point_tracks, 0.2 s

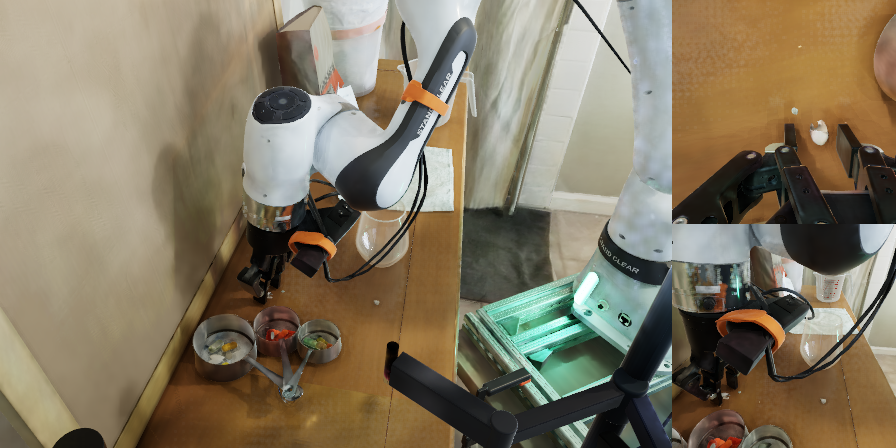R -109 102 915, -15 72 68, -46 56 -69, 34. Camera 680, 0 -77 -64
0: (272.6, 235.2, 0.833)
1: (276.3, 277.6, 0.934)
2: (257.6, 299.4, 0.896)

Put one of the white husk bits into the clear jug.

0: (274.1, 230.3, 0.829)
1: (277.7, 273.3, 0.930)
2: (259.3, 295.1, 0.893)
